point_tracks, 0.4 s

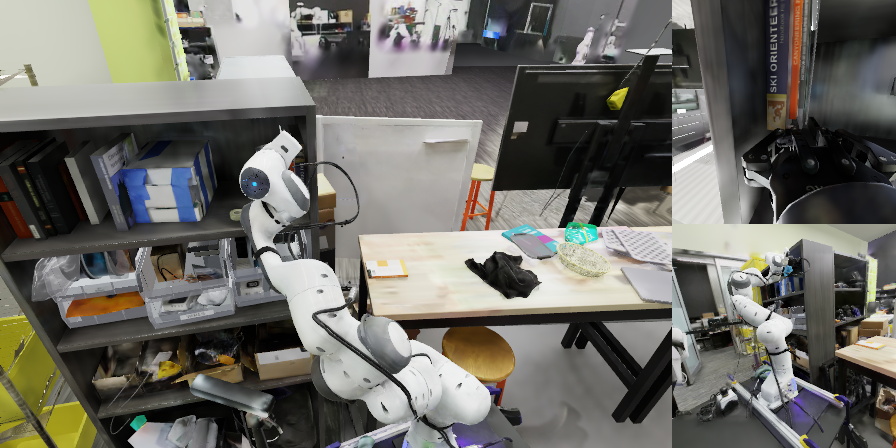R -152 -234 1112, 7 -43 90, -100 -4 6, 25. Camera 1129, 0 -84 -54
0: (276.3, 156.1, 1.003)
1: (292.4, 145.8, 1.110)
2: (277.6, 145.4, 1.113)

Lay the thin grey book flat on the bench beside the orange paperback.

0: (276.4, 155.0, 1.002)
1: (292.3, 144.7, 1.109)
2: (277.8, 144.3, 1.112)
